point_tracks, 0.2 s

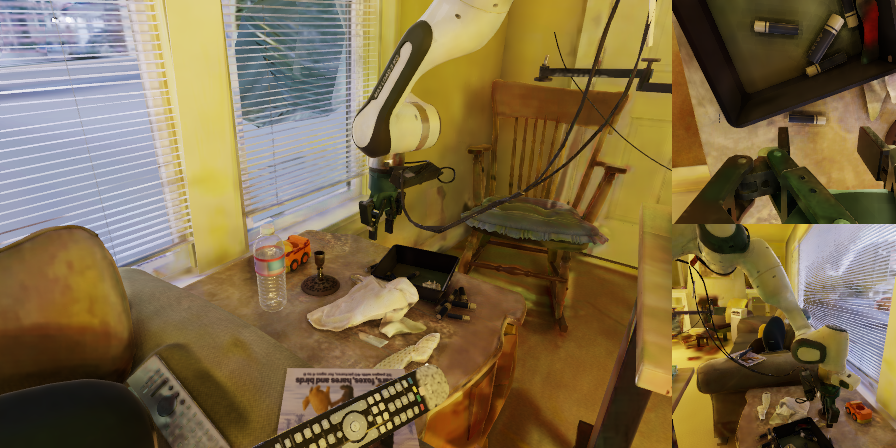R 109 21 1025, -2 92 40, -73 26 -63, 55. Camera 544, -1 -91 -40
0: (384.1, 185.6, 0.977)
1: (390.9, 228.6, 1.048)
2: (370.6, 237.0, 1.001)

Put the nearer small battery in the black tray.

0: (371.4, 197.0, 1.010)
1: (380.0, 237.4, 1.082)
2: (360.3, 246.7, 1.035)
